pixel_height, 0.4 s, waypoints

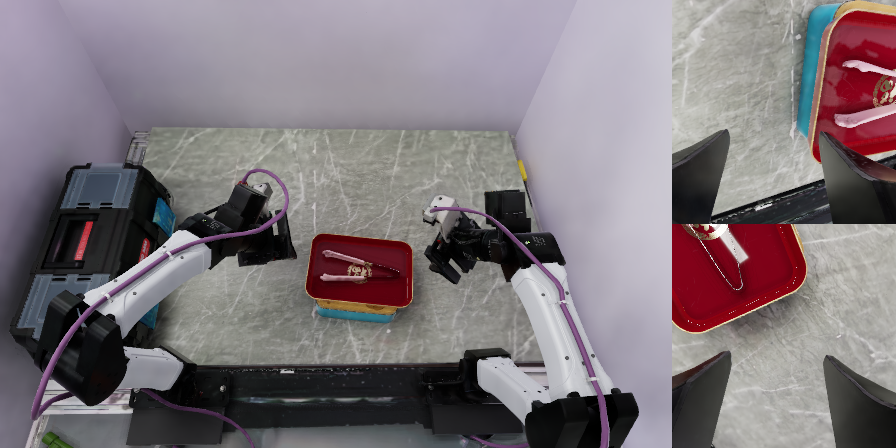R 237 781 408, -53 73 44, 51 -15 85, 70. L -103 839 426, 35 83 44, 92 -38 -1, 70. Camera 979, 2 86 52, 100 -3 0

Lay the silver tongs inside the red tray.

done
